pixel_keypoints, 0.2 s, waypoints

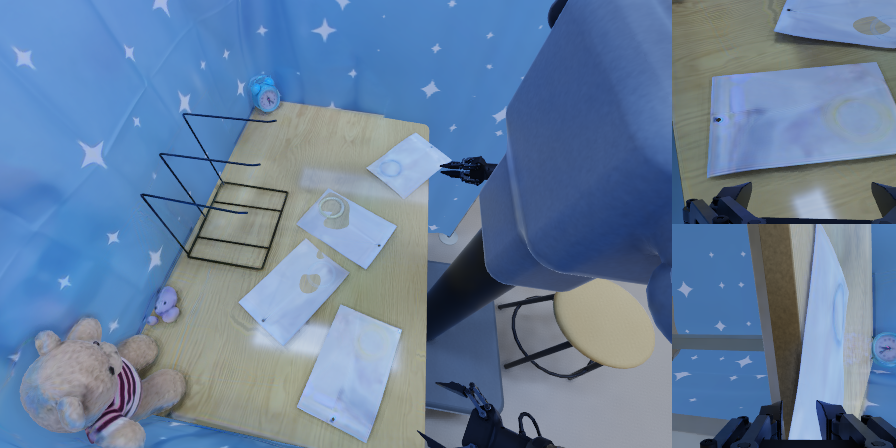R 342 -174 973, -86 -15 49, -32 -60 -74, 27. L 173 340 568, -60 4 80, 51 -74 43, 89. Camera 764, 0 -50 -87

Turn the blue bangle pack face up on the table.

R643416498602422501601403494 L658824500
